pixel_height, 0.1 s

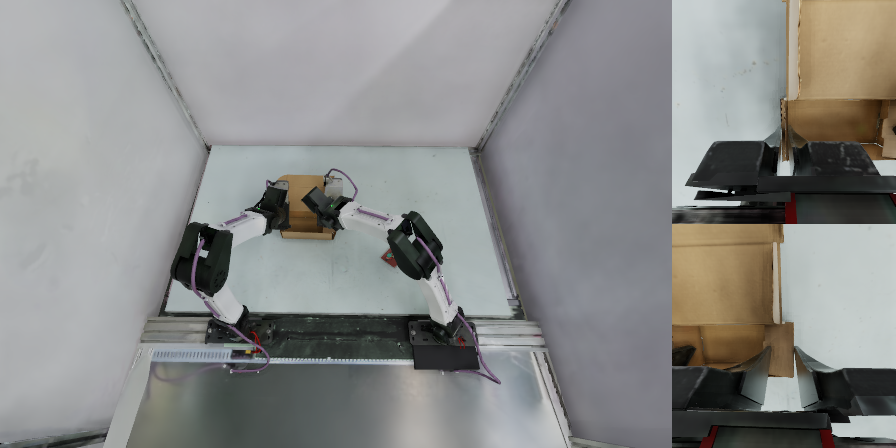R -25 919 551, 2 76 65, 100 1 -4, 39. L -200 940 554, 2 78 62, 100 0 -4, 8. Camera 985, -1 87 50, 100 1 0

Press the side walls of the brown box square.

R333224042497500497492 L283222045500500500493
